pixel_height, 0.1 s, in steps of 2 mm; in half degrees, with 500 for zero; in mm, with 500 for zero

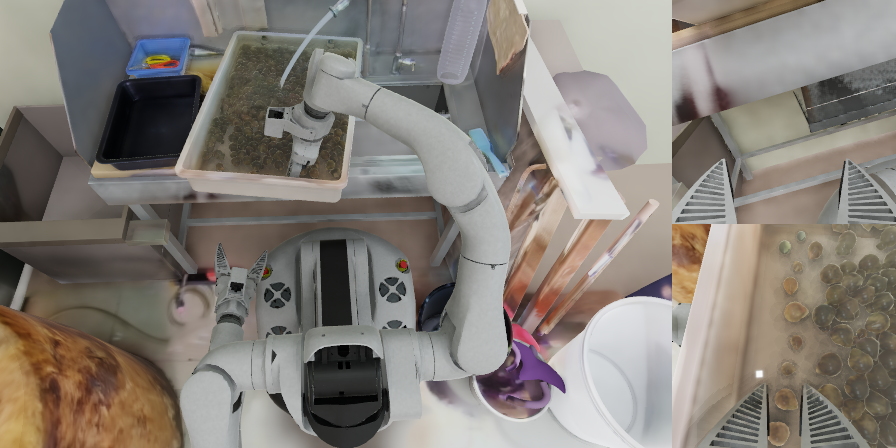R -118 864 592, -32 95 -8, 4 10 99, 35. L -267 1063 480, -5 36 93, 96 28 -6, 119. Camera 1710, 0 88 47, 100 0 0

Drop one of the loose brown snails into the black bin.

R290179423500500500494
